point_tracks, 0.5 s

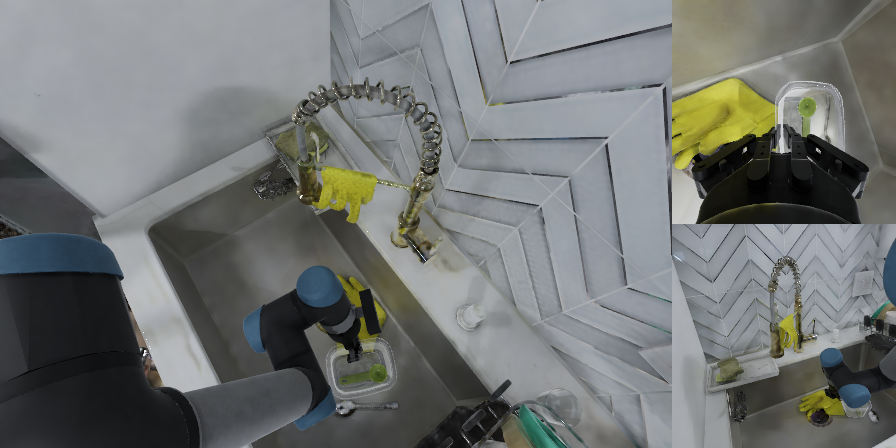R 49 290 862, 28 63 72, 14 72 -68, 9. Camera 727, 0 -45 -89
0: (342.9, 324.6, 0.775)
1: (355.5, 340.6, 0.872)
2: (357.8, 352.3, 0.852)

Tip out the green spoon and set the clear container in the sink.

0: (341.5, 322.3, 0.745)
1: (355.1, 341.0, 0.838)
2: (356.7, 349.3, 0.825)
